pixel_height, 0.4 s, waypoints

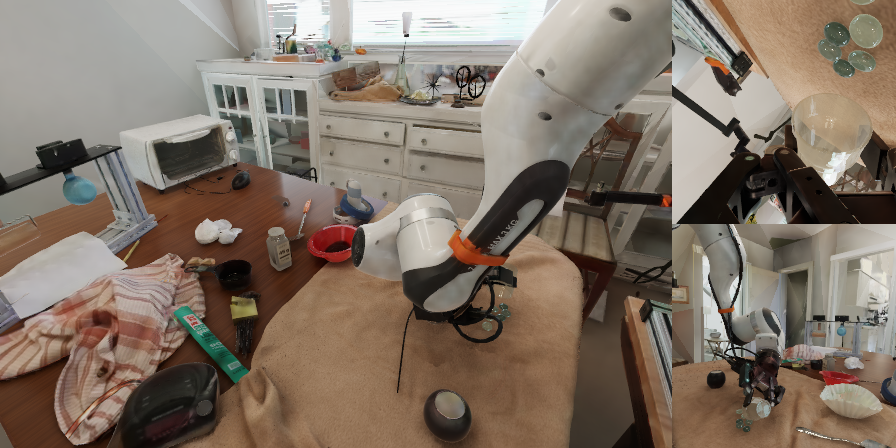R 329 465 512, 89 42 19, -43 60 67, 49. Camera 529, -2 52 85, 100 3 0

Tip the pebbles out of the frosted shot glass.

R502281065426466485460
